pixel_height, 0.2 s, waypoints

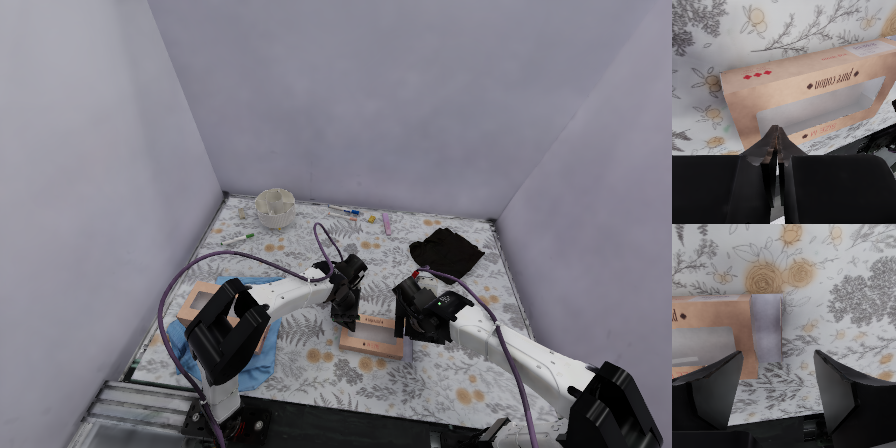R 239 735 256, 15 92 36, 98 -9 -17, 68. L 74 757 284, 37 93 3, 91 -36 -19, 0. Camera 805, 2 75 66, 100 -3 0

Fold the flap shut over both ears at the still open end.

R416336066499500498499 L350327036499499506500
